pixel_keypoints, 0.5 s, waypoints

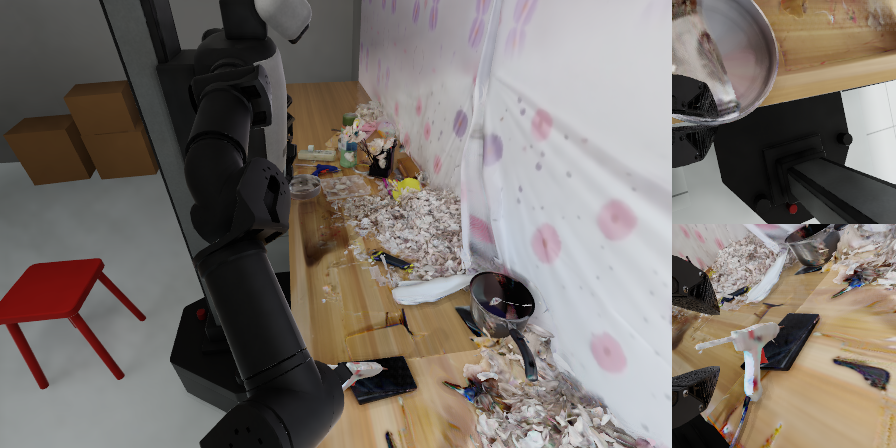R -4 288 615, 36 10 93, -68 71 19, 53. L -203 -153 1334, -6 97 23, -99 -8 8, 5. Camera 742, 0 -79 -61

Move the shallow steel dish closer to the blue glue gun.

R468774500512715499484753501 L449396514447441514450442515
